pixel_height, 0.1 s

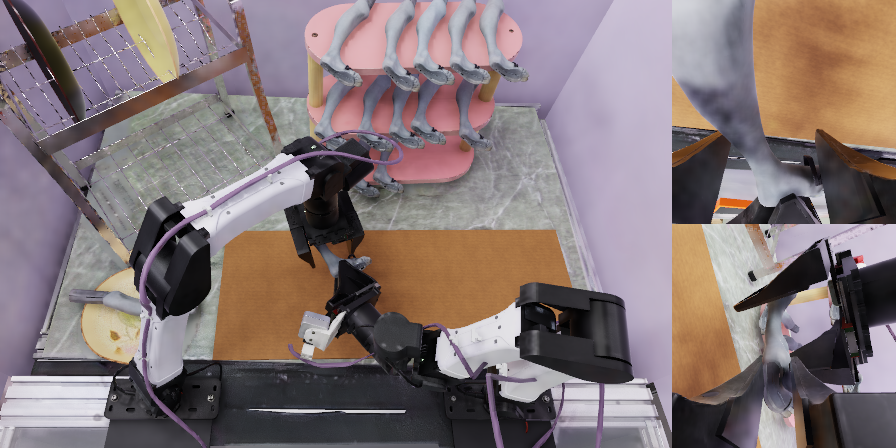R 29 794 378, -63 8 77, 20 -94 26, 21. L 11 814 425, 6 100 7, 95 -8 30, 71. Camera 944, 2 86 52, 100 -3 0

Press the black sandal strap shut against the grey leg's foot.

R340271150500500500479 L329257128500500501501
